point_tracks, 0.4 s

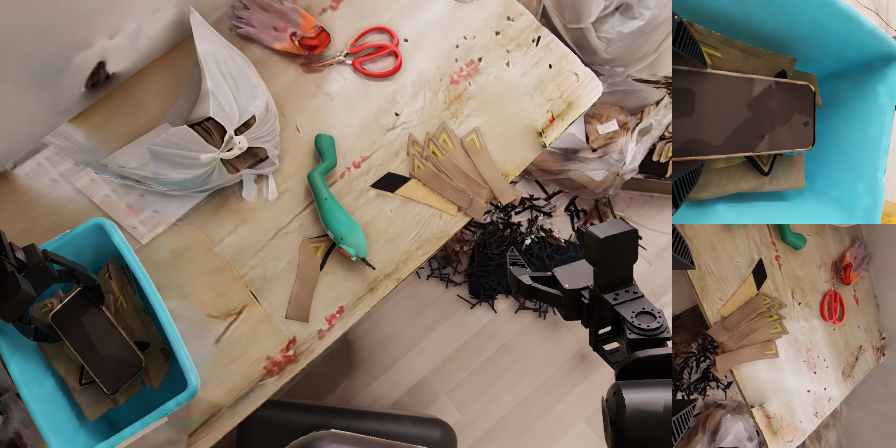R 289 20 867, -22 -50 84, 95 -30 8, 94. L -394 147 946, 39 60 70, -74 66 -15, 75. Camera 1074, 0 -22 -97
0: (588.0, 288.1, 0.766)
1: (502.3, 250.6, 0.863)
2: (577.2, 226.4, 0.871)
10: (22.8, 277.4, 0.862)
11: (56.2, 340.3, 0.939)
12: (105.3, 298.6, 0.953)

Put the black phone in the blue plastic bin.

0: (588.2, 288.1, 0.767)
1: (502.6, 250.6, 0.863)
2: (577.5, 226.4, 0.872)
10: (23.9, 276.3, 0.868)
11: (53.7, 341.8, 0.943)
12: (109.2, 294.5, 0.960)
